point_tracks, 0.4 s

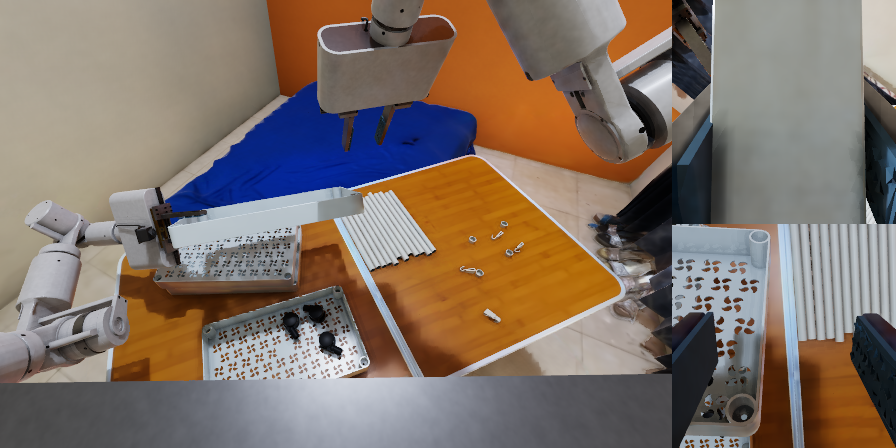R 46 -143 492, -8 40 91, 96 -22 18, 50. L -255 2 548, 95 -8 -30, 15 96 22, 35. Base. Camera 668, 0 -64 -77
0: (378.3, 78.2, 0.382)
1: (343.3, 142.7, 0.485)
2: (382.2, 135.7, 0.498)
10: (152.6, 229.4, 0.584)
11: (204.4, 238.8, 0.554)
12: (197.2, 210.8, 0.542)
base: (0.000, 0.000, 0.000)

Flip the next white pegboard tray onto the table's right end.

0: (378.3, 78.1, 0.382)
1: (343.3, 142.5, 0.485)
2: (382.2, 135.6, 0.498)
10: (150.0, 216.0, 0.550)
11: (206.5, 222.6, 0.526)
12: (203.1, 212.7, 0.517)
